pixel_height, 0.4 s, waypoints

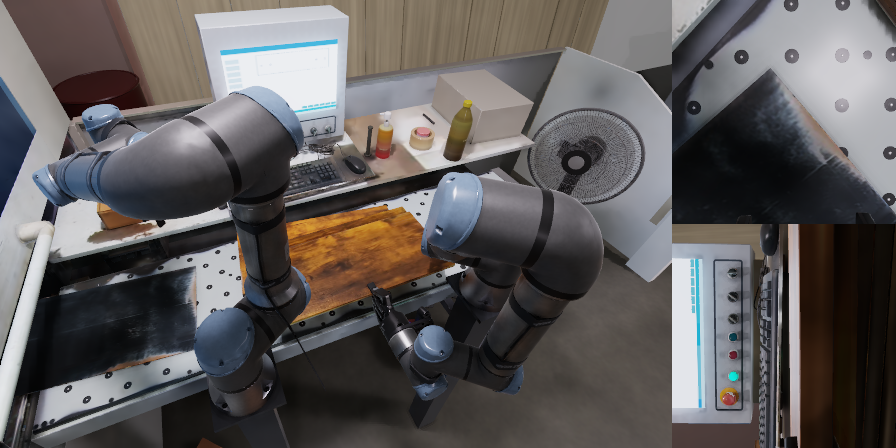R 105 852 606, -39 2 92, 1 100 -2, 14. L -505 668 702, 0 100 0, 92 0 -39, 53. Camera 978, 0 70 72, 100 0 0

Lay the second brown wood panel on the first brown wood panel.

R373280164496500499486 L154220310500500500501
